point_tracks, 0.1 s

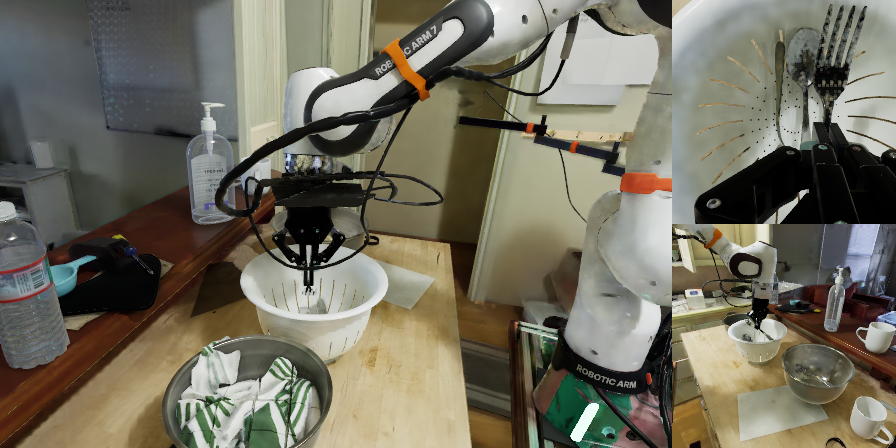R -49 96 681, -3 98 20, -99 0 -12, 7. Camera 511, 5 -92 -38
0: (309.2, 211.4, 0.657)
1: (315.8, 277.7, 0.683)
2: (300.7, 277.9, 0.680)

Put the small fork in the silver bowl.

0: (311.4, 211.0, 0.655)
1: (315.7, 277.4, 0.682)
2: (304.4, 277.4, 0.679)
